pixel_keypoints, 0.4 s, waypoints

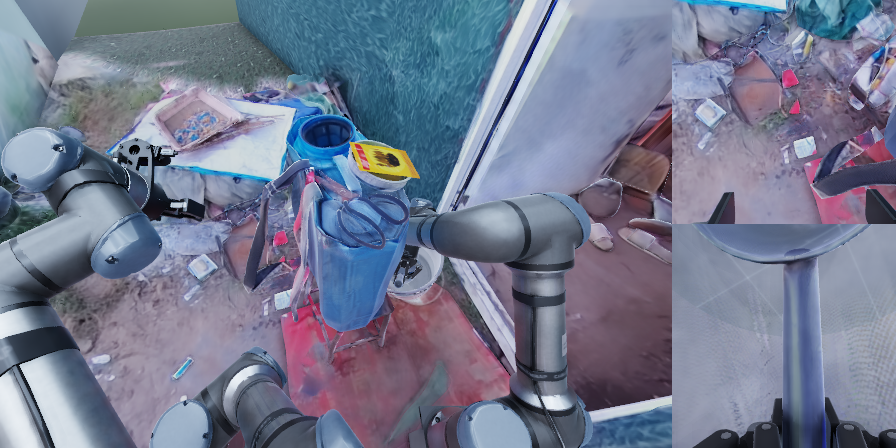R 240 220 1115, -19 94 28, 93 27 -26, 28. L -342 -16 645, 1 20 98, 100 2 -2, 88. Camera 1398, 2 -64 -77

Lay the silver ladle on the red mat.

R585523364571573357578575367
